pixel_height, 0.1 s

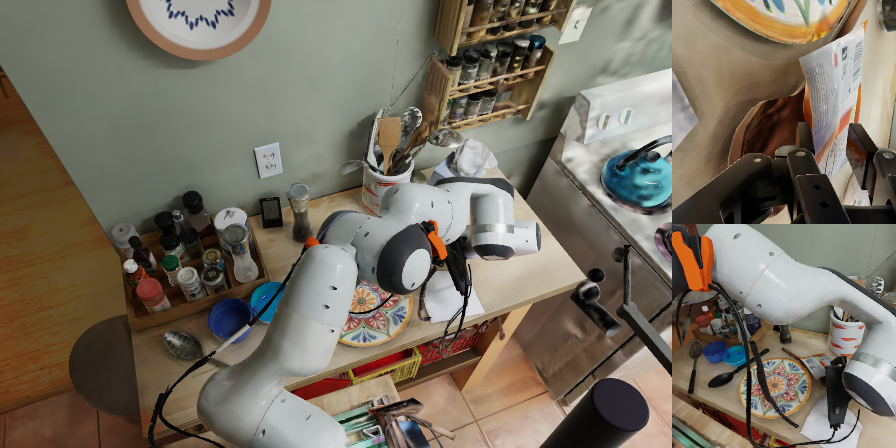R 201 1075 755, -77 56 31, -41 -80 44, 27. Camera 1126, 0 79 61, 100 0 0

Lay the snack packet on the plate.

R408247042502500496499
